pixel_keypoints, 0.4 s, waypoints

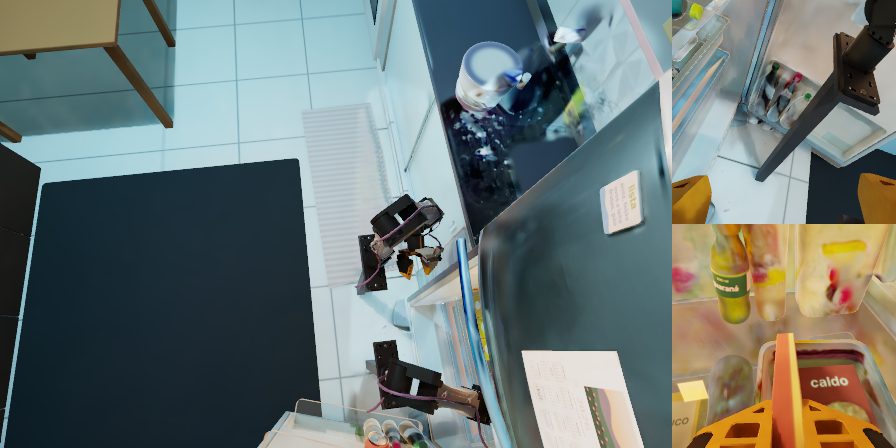R 590 522 1045, 95 14 28, -5 94 -32, 8. L 274 168 1261, 9 99 13, -89 14 -43, 70. Camera 1248, 0 -31 -95

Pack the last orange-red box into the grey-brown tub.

R674779505707772508708784511 L579522500569579498593570502
